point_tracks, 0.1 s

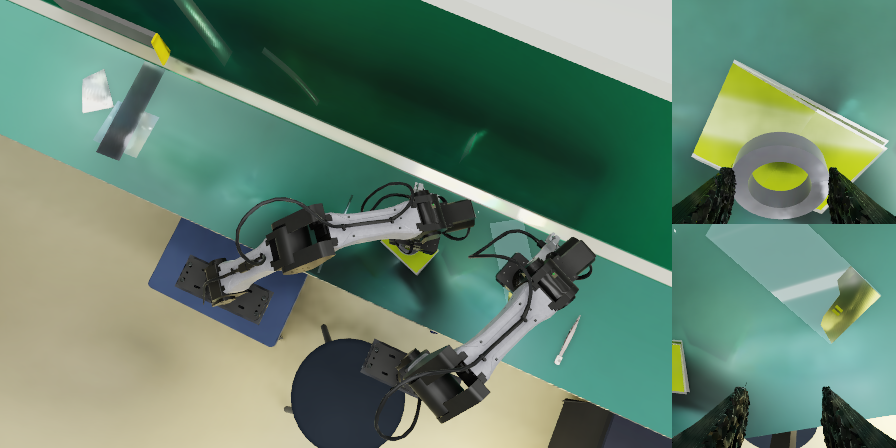R 365 113 1253, 3 3 100, 75 66 -5, 40. L 168 35 1377, 0 20 98, 97 26 -5, 51. Camera 1403, 0 -20 -98
0: (532.2, 283.3, 1.133)
1: (504.1, 269.7, 1.254)
2: (526.7, 289.3, 1.252)
10: (418.4, 229.2, 1.259)
11: (426.7, 243.6, 1.375)
12: (395.7, 235.4, 1.379)

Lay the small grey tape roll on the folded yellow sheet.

0: (532.3, 284.5, 1.126)
1: (507.2, 273.3, 1.248)
2: (531.2, 292.6, 1.241)
10: (419.6, 231.3, 1.273)
11: (426.8, 245.3, 1.389)
12: (397.9, 237.8, 1.392)
